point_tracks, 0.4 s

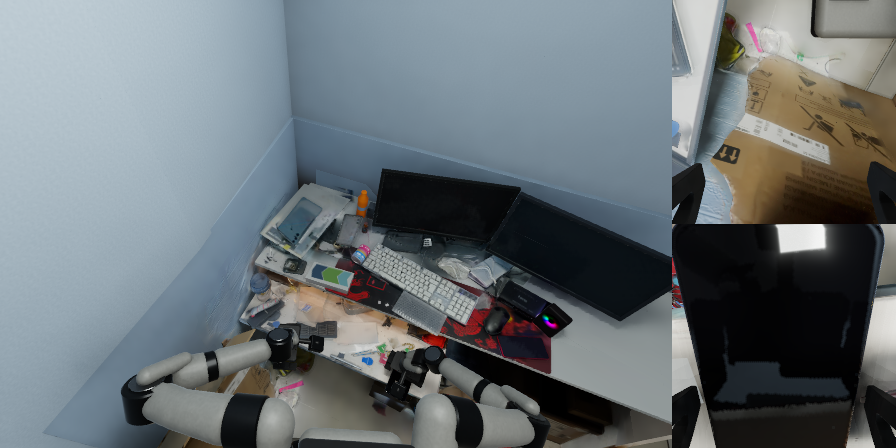R 241 540 1191, -2 65 76, -87 -38 30, 89. L -148 405 1041, -4 64 77, -4 76 -64, 89. Camera 1259, 3 -65 -76
0: (409.2, 362.8, 1.100)
1: (417.2, 381.9, 1.174)
2: (388.8, 366.3, 1.207)
10: (286.0, 338.3, 0.950)
11: (286.5, 370.9, 1.006)
12: (291.1, 335.7, 1.076)

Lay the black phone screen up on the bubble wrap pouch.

0: (409.6, 362.2, 1.095)
1: (413.8, 379.0, 1.175)
2: (392.9, 367.7, 1.199)
10: (285.4, 337.7, 0.950)
11: (286.0, 370.3, 1.006)
12: (290.6, 335.0, 1.077)
